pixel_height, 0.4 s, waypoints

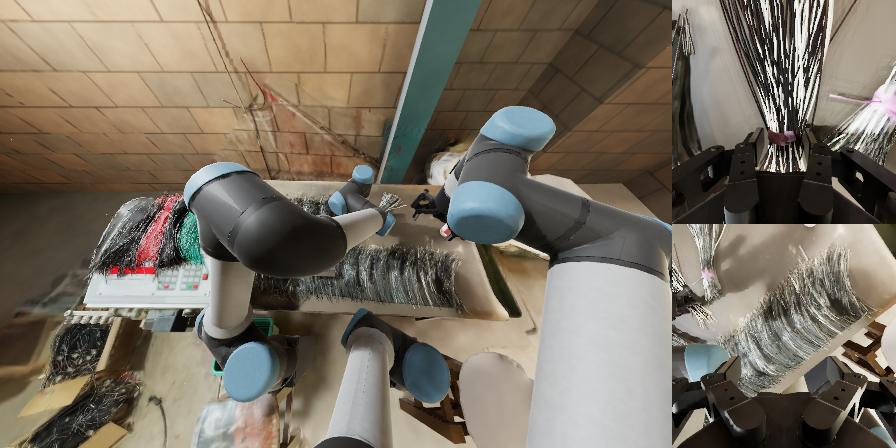R 259 445 249, 2 100 1, 73 -1 -68, 85. L 95 767 478, -1 100 -1, 100 1 -9, 38. Camera 795, 0 86 50, 100 0 0

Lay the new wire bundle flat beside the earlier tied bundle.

R431227350 L357214063501500499504
